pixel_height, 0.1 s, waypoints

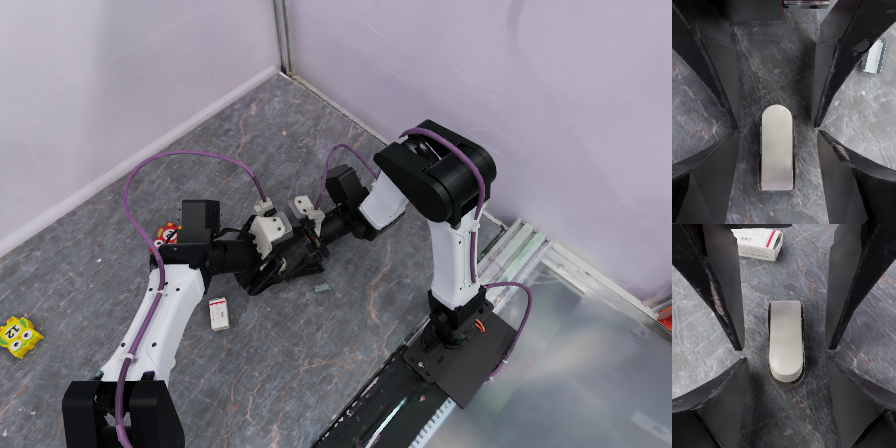R -99 782 358, -87 18 -46, -47 0 88, 59. L -116 768 348, 67 64 36, 48 0 -88, 58. Camera 805, 1 87 50, 100 -1 0

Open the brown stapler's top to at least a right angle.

R282262023501500501501 L273264037500500500501
